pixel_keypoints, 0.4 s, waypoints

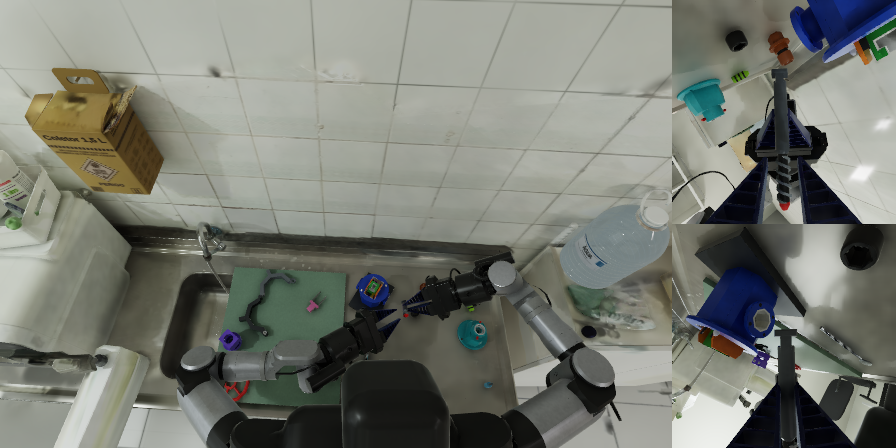R 209 242 1066, -80 33 51, 37 93 -2, 14. L 165 257 1022, 80 -31 51, -36 -93 0, 27. Camera 1170, -1 -48 -88

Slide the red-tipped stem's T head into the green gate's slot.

R609609500570618500572628500 L536657519563616518570642517
